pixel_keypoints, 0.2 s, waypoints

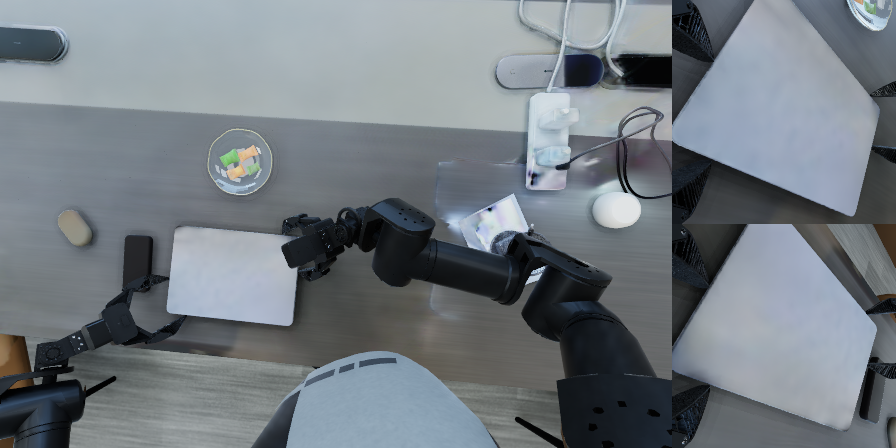R -111 70 791, -61 26 75, -38 -92 1, 92. L -378 175 802, 66 -29 70, 40 91 0, 92. Camera 787, -6 3 -100

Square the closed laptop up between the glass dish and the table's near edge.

R475531486455580484436514480 L299641506361638502344574502
